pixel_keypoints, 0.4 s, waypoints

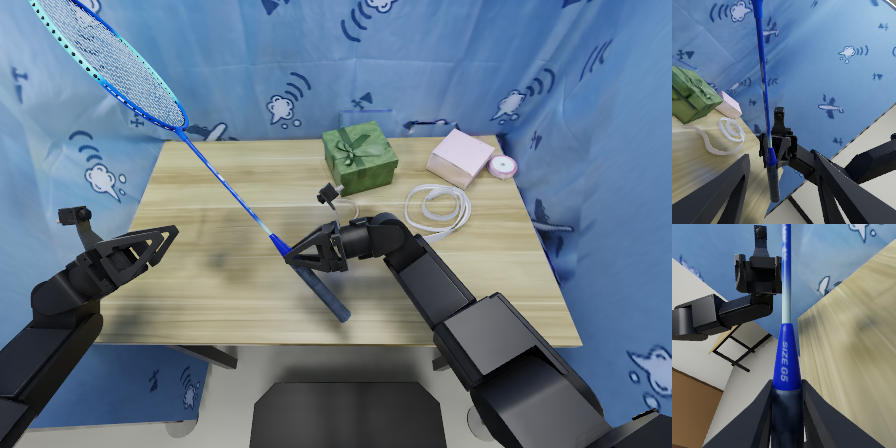R -75 55 518, -97 25 4, -2 -22 97, 22. L -269 18 464, 86 -51 2, 12 16 -98, 52. Base. Camera 636, -1 -53 -85

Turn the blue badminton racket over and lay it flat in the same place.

R518538496448563487449558448 L262576500316525494339510504 B500500500
